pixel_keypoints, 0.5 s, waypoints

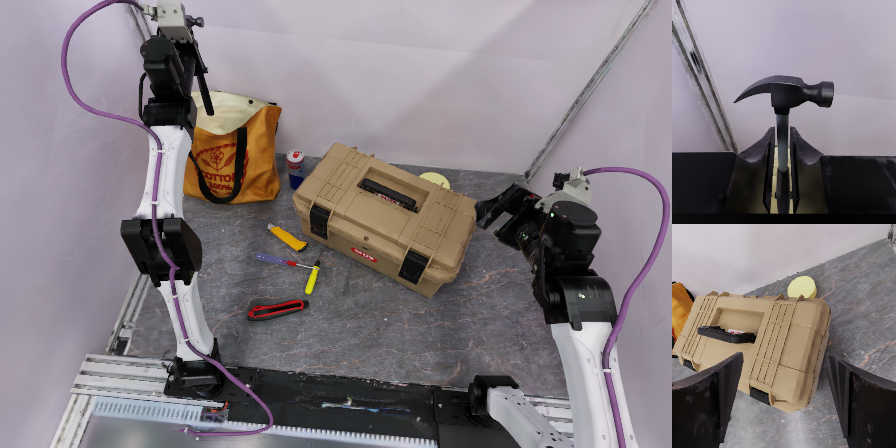R 320 -22 732, 4 -61 79, 89 38 25, 82. L -322 -400 827, -7 -91 41, 100 -4 6, 11. Camera 953, 3 -55 -84

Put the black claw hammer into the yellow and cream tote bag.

R684545500642468500683498500 L360324584368262570359262571
